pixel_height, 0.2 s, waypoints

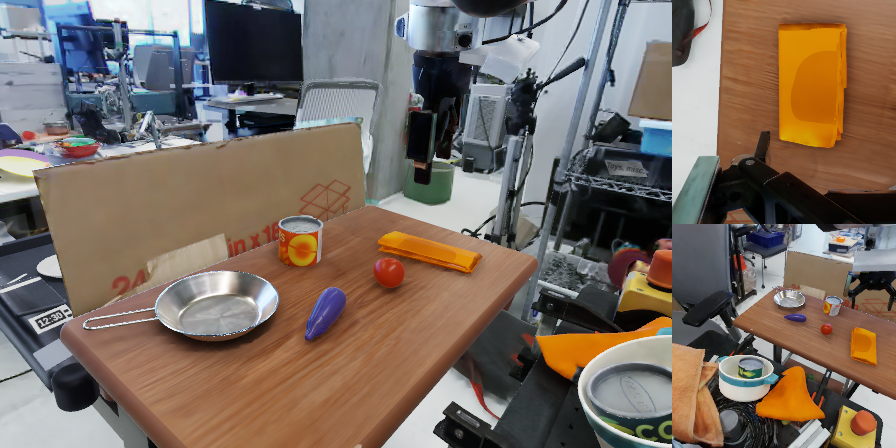R 150 155 604, 10 98 17, -48 20 -85, 88. Camera 300, 2 38 93, 100 -6 0

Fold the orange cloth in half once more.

R434169149499499501500
